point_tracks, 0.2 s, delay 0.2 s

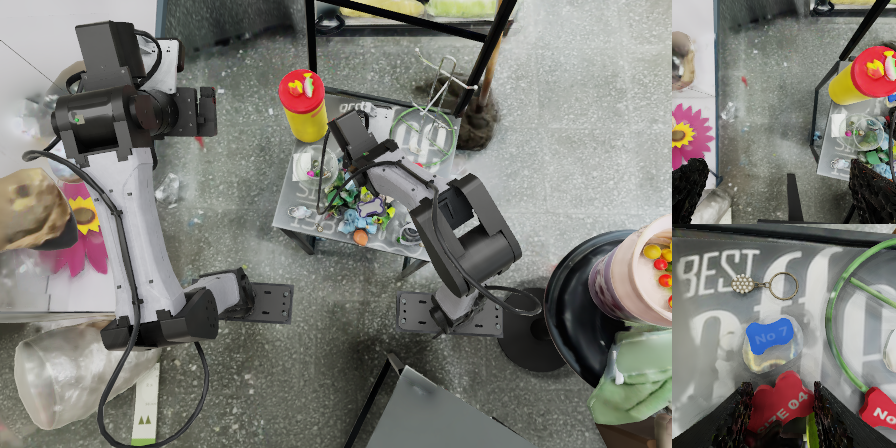R 76 -160 1007, 12 -31 94, 99 15 -8, 42. L -237 -175 723, 4 -27 96, 100 2 -3, 94. Camera 982, -3 -21 -98
0: (368.8, 159.1, 0.894)
1: (357.4, 146.8, 1.009)
2: (386.4, 150.8, 1.005)
10: (148.4, 113.4, 0.607)
11: (218.2, 110.3, 0.721)
12: (144.4, 109.1, 0.725)

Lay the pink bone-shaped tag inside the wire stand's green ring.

0: (367.2, 148.9, 0.863)
1: (359.9, 121.0, 0.962)
2: (386.8, 126.0, 0.959)
10: (148.4, 113.5, 0.607)
11: (218.2, 110.3, 0.721)
12: (144.4, 109.1, 0.724)
